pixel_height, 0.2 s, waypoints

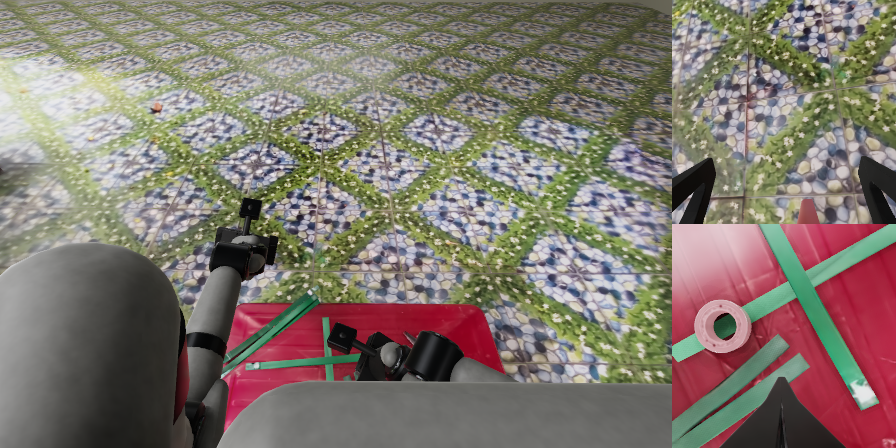R 49 678 243, -38 91 16, 41 1 91, 0. L -210 619 533, -10 66 74, 98 20 -5, 89. Base. Camera 734, 0 72 69, 100 0 0

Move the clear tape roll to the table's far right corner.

R360374057501500500540 L250243115500500500500 B500500500
